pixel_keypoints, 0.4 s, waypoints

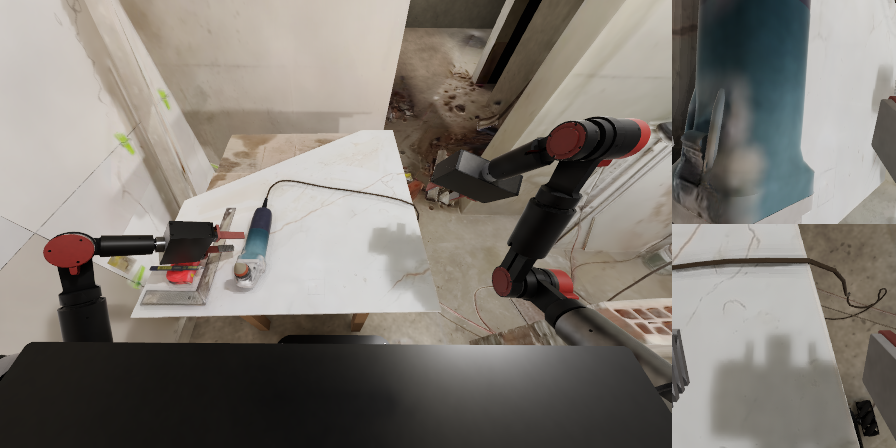R 277 -85 597, -13 9 99, 93 35 9, 60. L -284 50 636, 70 2 71, 63 -50 -60, 70. Base. Head 0 56. Camera 643, 1 -57 -82

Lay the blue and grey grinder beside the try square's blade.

done
